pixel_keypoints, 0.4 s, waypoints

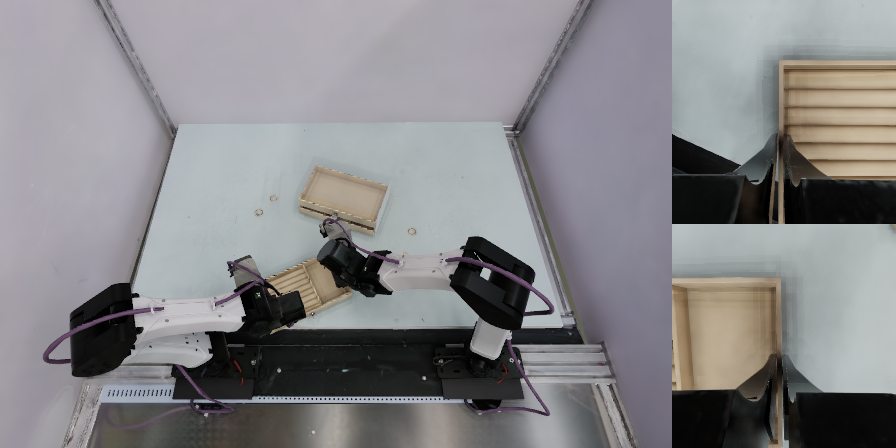R 10 119 1000, -27 -14 95, 91 -37 20, 4. L -191 201 950, -27 -15 95, 90 -38 20, 4. Camera 952, -1 -51 -86

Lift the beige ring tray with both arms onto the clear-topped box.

R520586483503570487509566485 L422651483421620484415624486
